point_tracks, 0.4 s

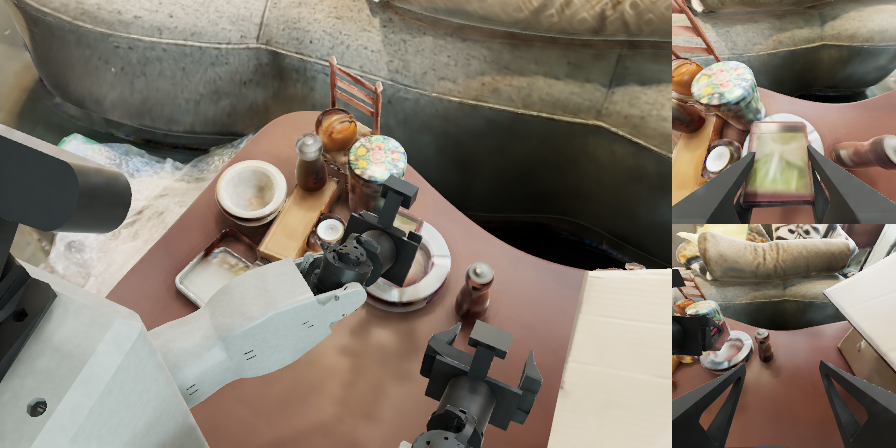R 193 150 970, 42 -51 75, 90 35 -26, 89. L 91 13 1140, 40 -25 88, 86 43 -28, 46. Camera 1095, -2 -53 -85
0: (463.4, 413.4, 0.880)
1: (450.4, 328.8, 0.984)
2: (534.7, 363.4, 0.956)
10: (368.0, 257.0, 1.034)
11: (418.8, 243.1, 1.131)
12: (378.4, 223.5, 1.149)

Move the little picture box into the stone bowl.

0: (461.3, 412.1, 0.882)
1: (448.3, 327.6, 0.986)
2: (532.5, 362.0, 0.958)
10: (364.8, 255.7, 1.035)
11: (401.7, 235.1, 1.138)
12: (389.1, 229.2, 1.144)
